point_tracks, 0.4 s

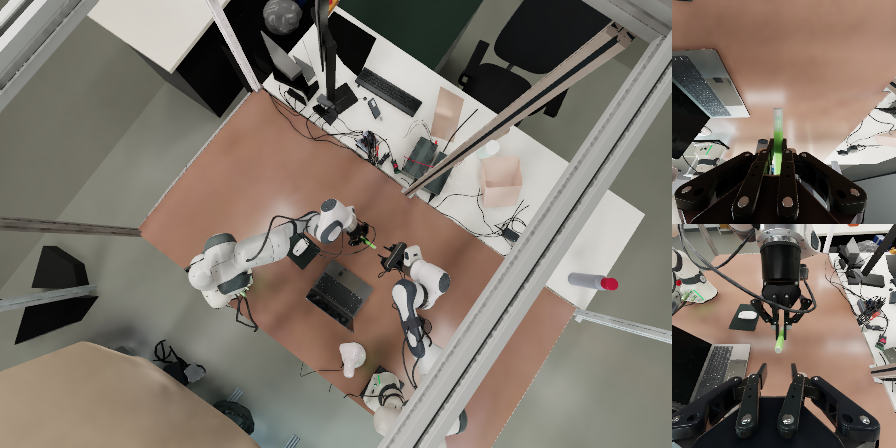R 224 134 1212, -48 -24 84, 57 -82 9, 42. L 144 82 1271, 50 45 74, 62 -79 6, 14. Camera 1528, 0 -9 -100
0: (400.7, 261.4, 1.111)
1: (379.6, 257.5, 1.209)
2: (386.8, 246.7, 1.214)
10: (354.0, 230.1, 1.183)
11: (366.9, 237.8, 1.272)
12: (362.8, 243.2, 1.270)

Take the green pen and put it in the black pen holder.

0: (400.8, 259.5, 1.107)
1: (379.7, 255.5, 1.206)
2: (387.0, 244.8, 1.211)
10: (355.4, 230.4, 1.183)
11: (367.9, 238.8, 1.271)
12: (365.6, 242.1, 1.270)
